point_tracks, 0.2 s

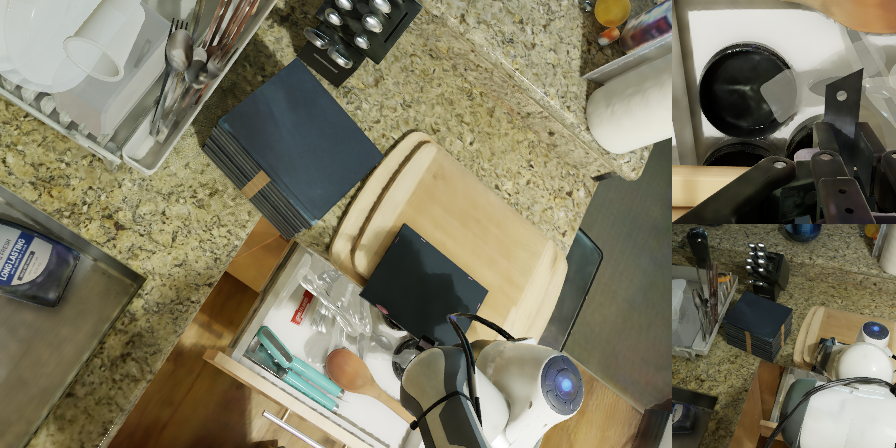R 154 232 1051, -34 12 93, -78 -60 -20, 17. Camera 1000, 36 -17 -92
0: (464.2, 367.2, 0.939)
1: (434.8, 366.4, 1.055)
2: (418.8, 354.5, 1.048)

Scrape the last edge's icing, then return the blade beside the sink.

0: (462.8, 364.8, 0.941)
1: (430.1, 362.1, 1.055)
2: (421.4, 355.4, 1.052)
